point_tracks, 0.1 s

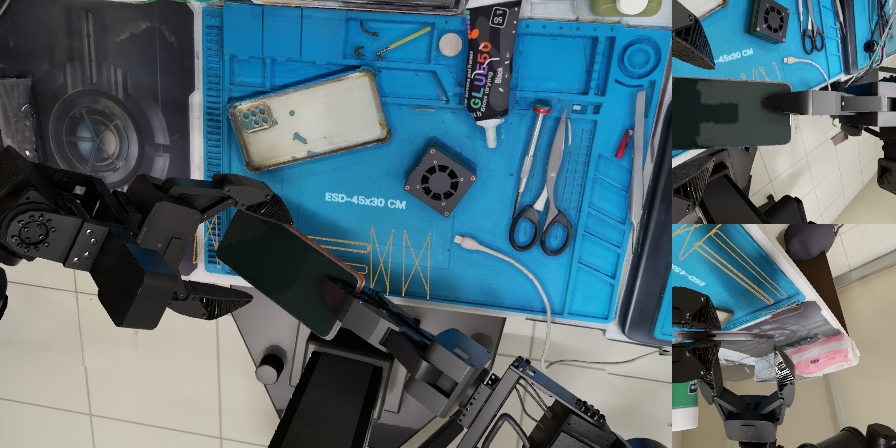R -3 62 654, -77 -52 36, -41 -1 -91, 8. L -64 38 669, 70 23 67, -48 85 21, 84. Camera 702, -19 31 -93
0: (432.8, 358.9, 0.611)
1: (338.5, 285.3, 0.666)
2: (326.4, 287.5, 0.641)
10: (169.6, 235.2, 0.588)
11: (249.8, 303.7, 0.680)
12: (297.2, 217.3, 0.658)

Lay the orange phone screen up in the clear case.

0: (432.8, 359.0, 0.611)
1: (336.7, 285.6, 0.663)
2: (328.3, 287.2, 0.644)
10: (177.7, 236.0, 0.595)
11: (255.7, 304.4, 0.686)
12: (303.1, 218.4, 0.665)
